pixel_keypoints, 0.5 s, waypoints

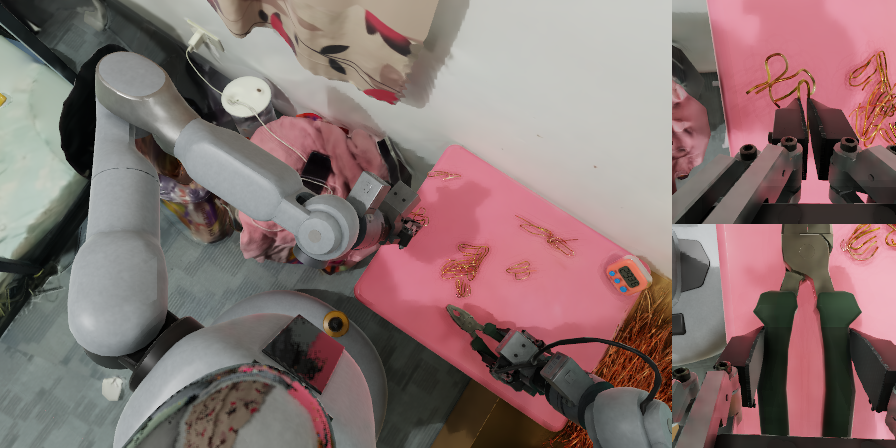R 285 219 946, -34 -16 93, 67 -73 12, 52. L 157 4 980, 60 0 80, 66 57 -50, 7. Camera 1669, 0 -17 -98

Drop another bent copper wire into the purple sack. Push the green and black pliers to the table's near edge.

R670700547623684542630661537 L480462540519454541510451537
